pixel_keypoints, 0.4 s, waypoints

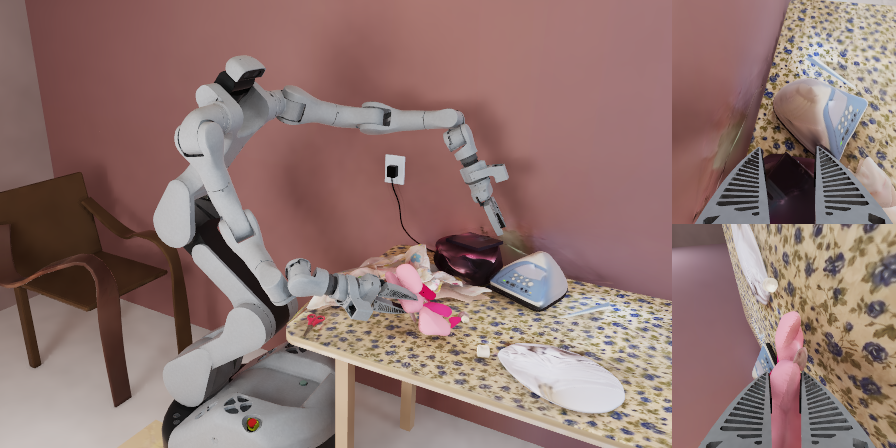R 204 223 1699, 89 24 39, -42 76 49, 39. L 553 12 2034, 44 89 13, -36 31 -88, 69. Base. Camera 887, 0 -94 -34

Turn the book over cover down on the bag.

R535606500576609501567628498 L648459501661514500664500504 B500500500
